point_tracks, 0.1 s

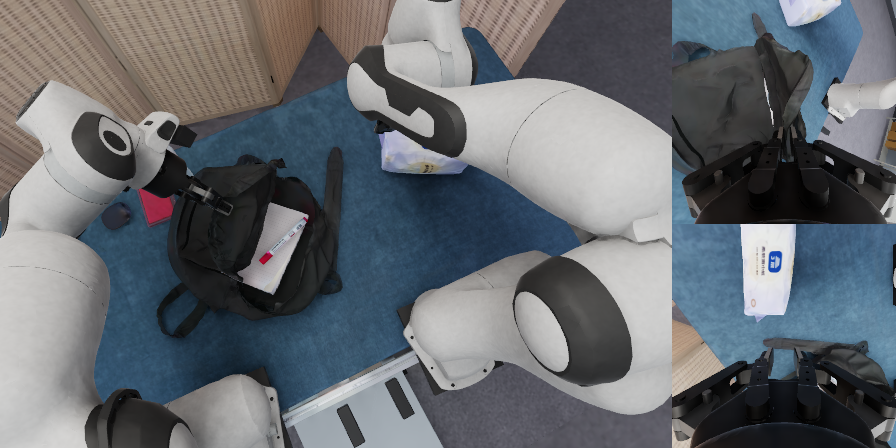R 90 -214 886, -13 32 94, 4 95 -32, 28. L -215 -34 804, 55 38 74, 73 23 -65, 8. Camera 1036, 0 -28 -96
0: (395.0, 83.0, 0.773)
1: (379.2, 109.7, 0.893)
2: (380.9, 129.9, 0.878)
10: (166.6, 175.7, 0.714)
11: (224.7, 207.3, 0.795)
12: (216.5, 204.3, 0.813)

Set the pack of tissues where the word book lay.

0: (398.4, 82.1, 0.769)
1: (382.7, 109.9, 0.889)
2: (383.9, 130.2, 0.873)
10: (201.0, 192.3, 0.708)
11: (243.7, 220.7, 0.808)
12: (235.8, 217.6, 0.817)
